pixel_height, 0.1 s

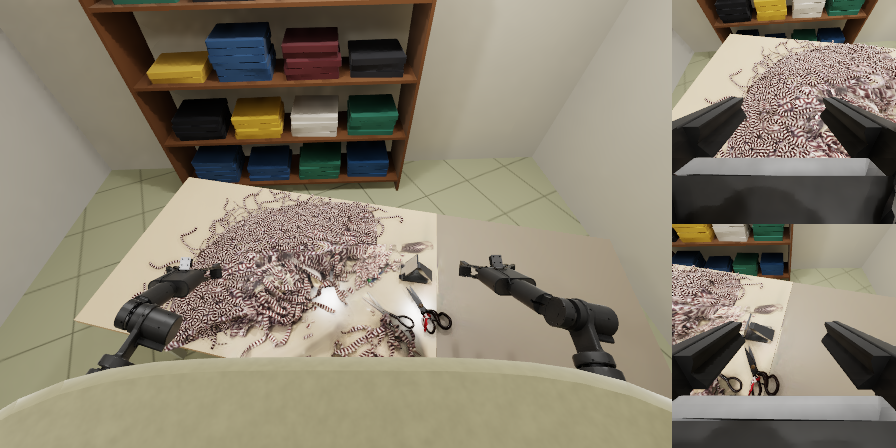R 419 774 474, 0 68 74, 100 0 0, 78. L -424 773 474, -3 68 73, 100 5 0, 78. Base. Camera 1070, -1 77 64, 100 2 0

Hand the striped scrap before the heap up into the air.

R477264296500500500500 L204266298 B509498502
